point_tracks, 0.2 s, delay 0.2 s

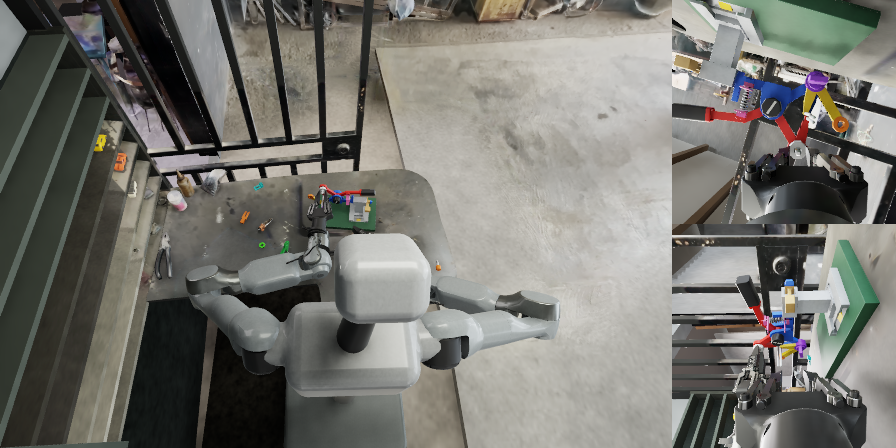R 70 23 1346, -71 -61 35, 1 49 87, 32. L -49 -116 1342, 7 -84 53, -96 9 28, 24. Camera 1283, 0 -49 -87
0: (379.8, 250.9, 1.304)
1: (355.4, 226.8, 1.323)
2: (354.9, 233.5, 1.368)
10: (319.5, 219.7, 1.278)
11: (317.0, 192.9, 1.348)
12: (328.5, 191.5, 1.335)

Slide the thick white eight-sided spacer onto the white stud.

0: (379.8, 250.9, 1.304)
1: (355.4, 226.8, 1.323)
2: (354.9, 233.4, 1.368)
10: (319.6, 218.7, 1.279)
11: (320.1, 191.7, 1.345)
12: (325.2, 191.0, 1.340)
